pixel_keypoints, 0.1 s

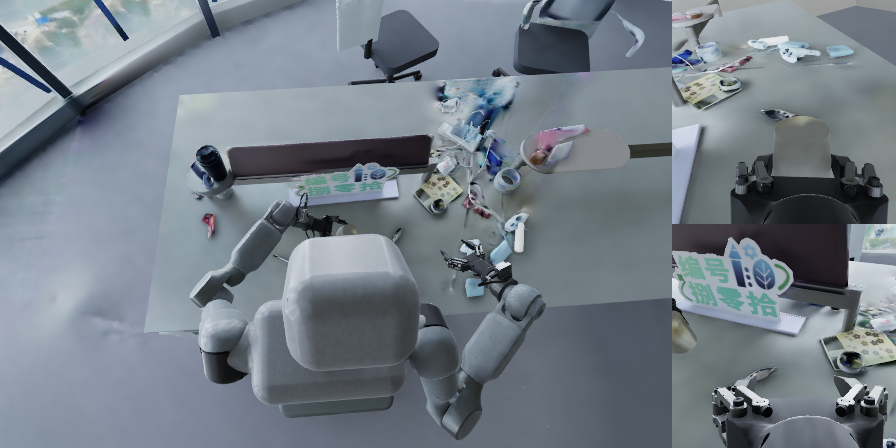R 411 78 1127, -37 -45 81, 89 -41 18, 89. L 46 36 1273, 86 24 46, -13 96 -25, 64. Camera 1292, -1 -38 -93

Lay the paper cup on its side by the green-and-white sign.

L485500492507525504512500497
